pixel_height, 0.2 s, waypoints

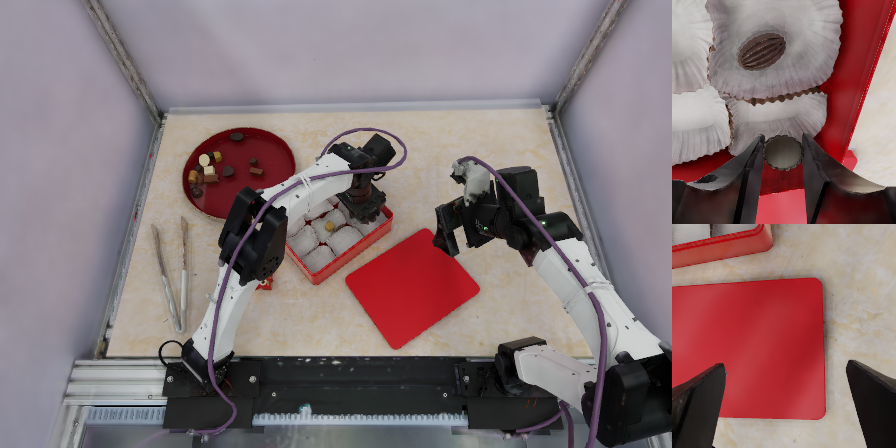R 216 792 422, -46 71 54, 84 14 53, 88. L 51 903 528, 6 97 25, 77 -20 61, 28. Camera 959, -3 87 49, 100 3 0

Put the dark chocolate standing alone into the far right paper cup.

R453231167500500500501 L371216043502500498489
